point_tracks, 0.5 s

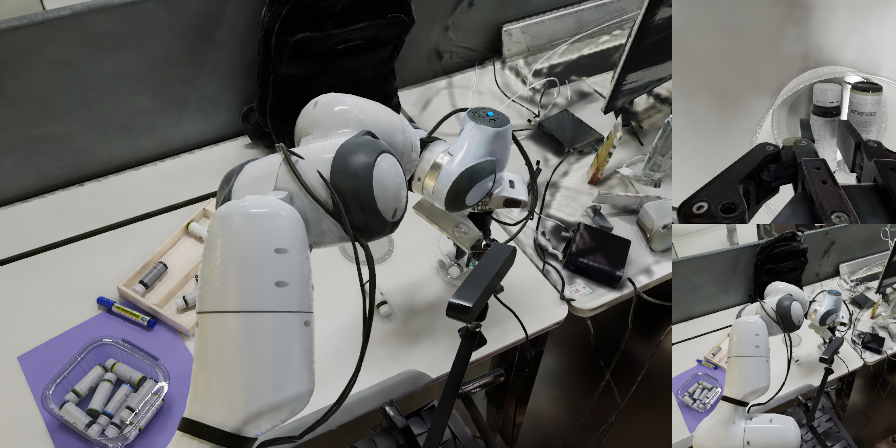R 258 67 1223, 4 70 71, -62 -55 57, 21. Camera 1002, 0 -66 -75
0: (473.1, 215.1, 1.137)
1: (473.4, 263.8, 1.211)
2: (458.2, 251.9, 1.234)

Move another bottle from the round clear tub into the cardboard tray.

0: (472.8, 217.2, 1.147)
1: (472.6, 265.5, 1.222)
2: (457.5, 253.5, 1.245)
